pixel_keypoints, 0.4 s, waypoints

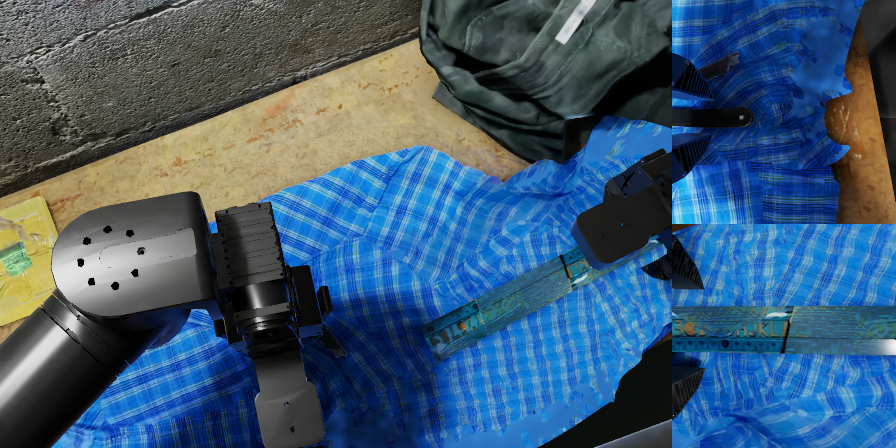R 316 13 863, 0 30 95, -46 -85 27, 63. L -54 112 823, 2 32 95, -98 21 -5, 28. Camera 865, 0 -30 -95

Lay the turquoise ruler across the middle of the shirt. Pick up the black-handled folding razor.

R838468516804546521783496508 L438633523439676521457669519
